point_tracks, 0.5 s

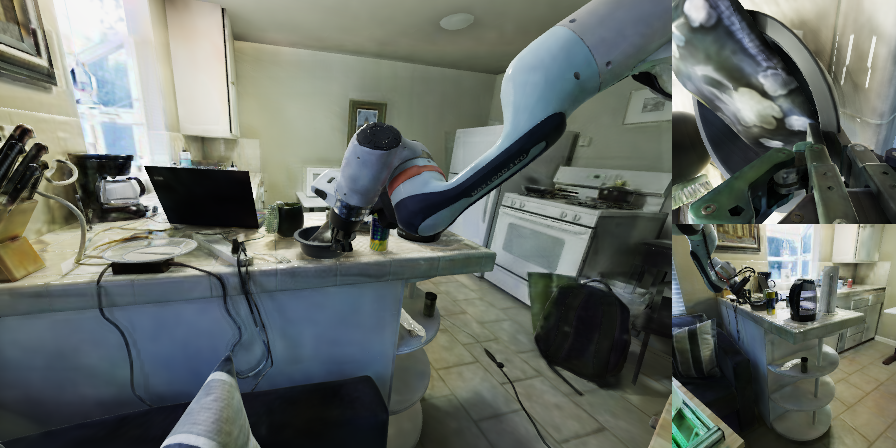R -5 53 672, -22 56 80, 22 82 -52, 11. Camera 293, 4 -96 -28
0: (345.3, 217.4, 0.576)
1: (332.9, 238.9, 0.680)
2: (335.5, 249.2, 0.664)

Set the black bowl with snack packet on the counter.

0: (340.1, 216.2, 0.587)
1: (327.1, 239.5, 0.686)
2: (328.6, 245.9, 0.676)
